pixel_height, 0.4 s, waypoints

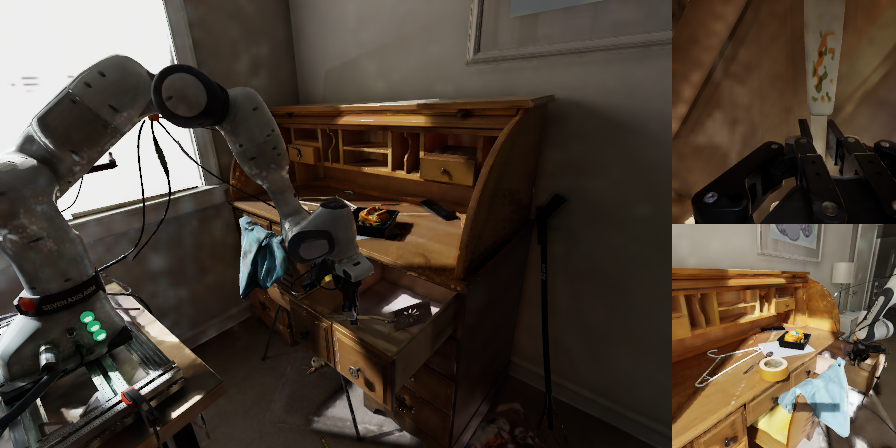R 9 597 752, 9 100 1, 19 -3 98, 14. Camera 666, -3 38 93, 100 7 0

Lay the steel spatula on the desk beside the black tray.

R345265244498503502486
